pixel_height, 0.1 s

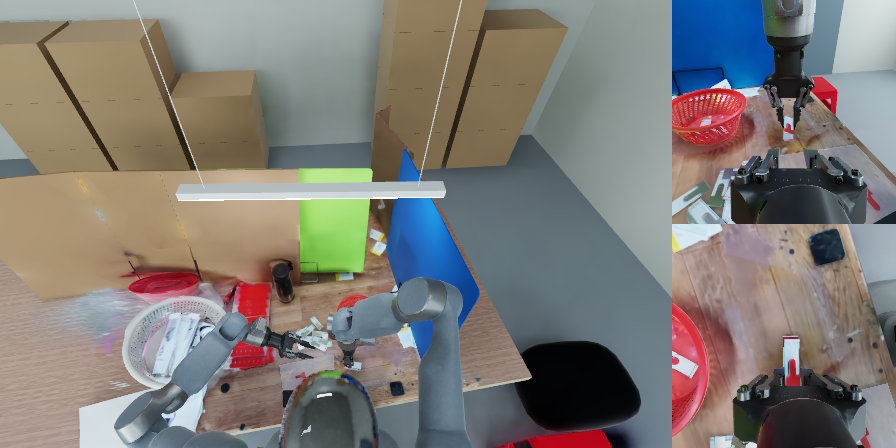R 51 1268 471, 6 100 -3, -15 -2 -99, 20. L -87 1205 487, 87 47 -11, -12 0 -99, 33. Camera 1296, 0 73 68, 100 0 0

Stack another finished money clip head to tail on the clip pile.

R350364023499501499480 L312353090500500500501
